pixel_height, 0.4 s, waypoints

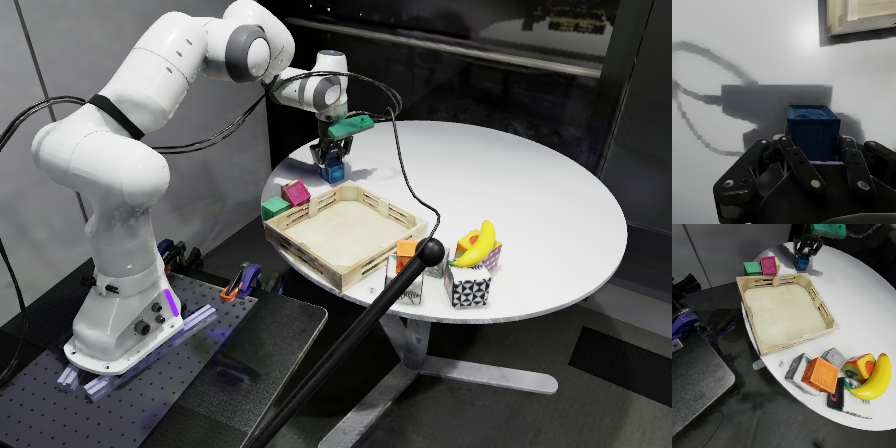R -15 795 1422, 0 100 1, -81 0 -58, 48. Camera 829, 0 57 82, 100 0 0

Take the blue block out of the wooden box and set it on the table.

R331168034498501499460
